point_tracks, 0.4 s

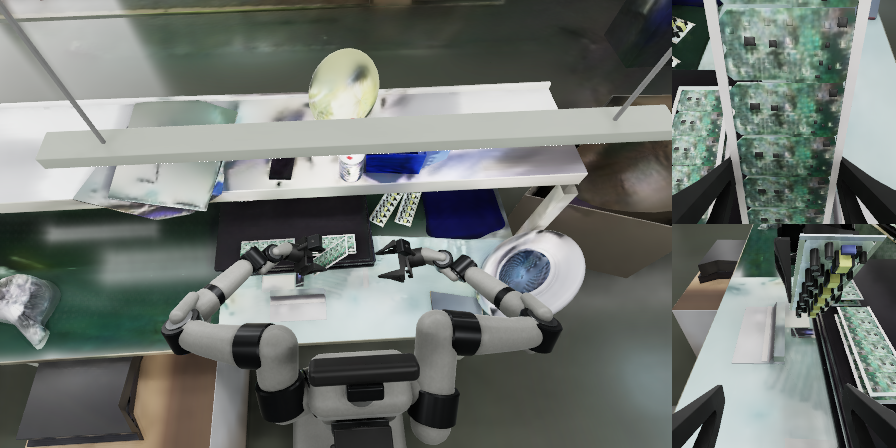R 137 126 1224, -94 22 26, -6 -87 50, 74. L -41 116 1273, 81 25 53, 6 86 -51, 63. Camera 1323, 0 -50 -87
0: (419.0, 257.1, 1.193)
1: (382.1, 278.7, 1.201)
2: (378.6, 251.0, 1.247)
10: (290.8, 252.1, 1.209)
11: (323.9, 272.1, 1.252)
12: (322.7, 248.7, 1.294)

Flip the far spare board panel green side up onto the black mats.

0: (428.8, 254.6, 1.174)
1: (393.7, 279.1, 1.202)
2: (390.0, 250.9, 1.249)
10: (296.6, 240.1, 1.200)
11: (321.8, 263.7, 1.266)
12: (320.7, 242.0, 1.305)
